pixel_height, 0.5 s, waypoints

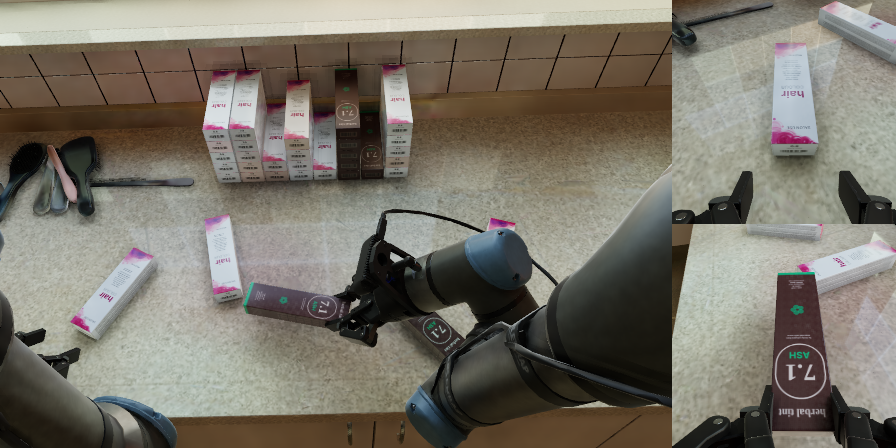R -24 790 399, -69 71 15, 21 0 98, 42. L -463 801 355, 33 70 63, 89 0 -46, 69. Camera 844, -3 81 59, 100 3 0

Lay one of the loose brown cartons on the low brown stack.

R350284065500567500460 L058345044500500500501
